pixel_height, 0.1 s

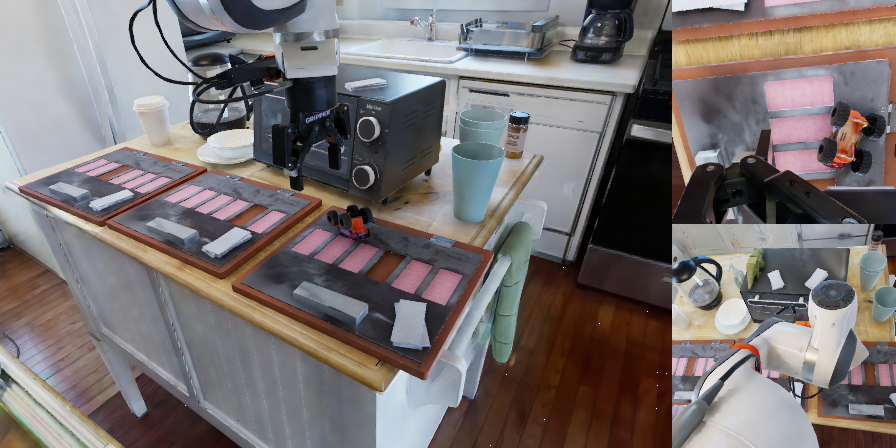R -40 287 603, 1 100 -2, 62 1 78, 88. Camera 410, -2 52 85, 100 3 0

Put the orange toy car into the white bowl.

R338180116502514501500
